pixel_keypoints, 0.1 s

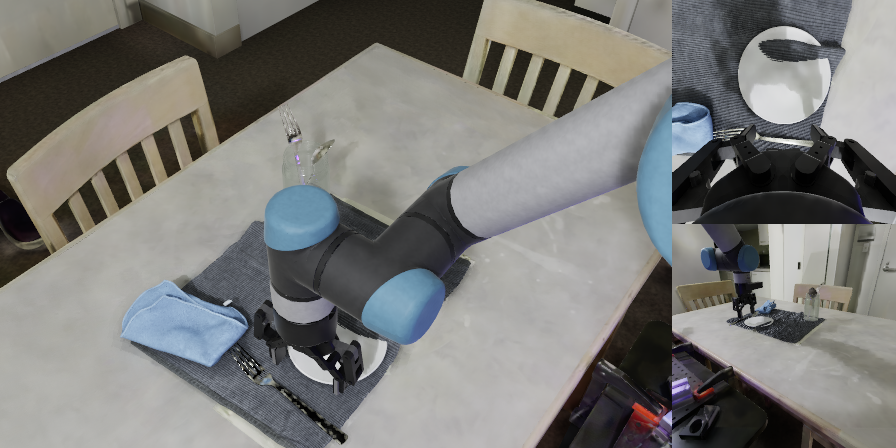R -36 193 888, 0 70 71, 87 35 -35, 85. Camera 803, 0 -71 -71

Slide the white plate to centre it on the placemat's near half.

R470641504439698504510749503
